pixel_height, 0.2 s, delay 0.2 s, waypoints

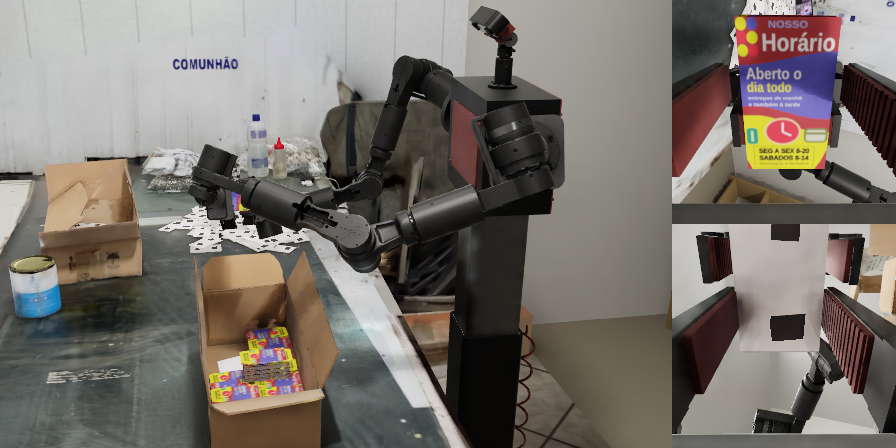R -222 590 1779, -2 -35 -93, 9 93 -35, 49. L -249 590 1772, 3 35 93, -10 -93 36, 66. Camera 862, 0 34 94, 100 0 0

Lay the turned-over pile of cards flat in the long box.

R244201272500500500489 L232201274499499500472
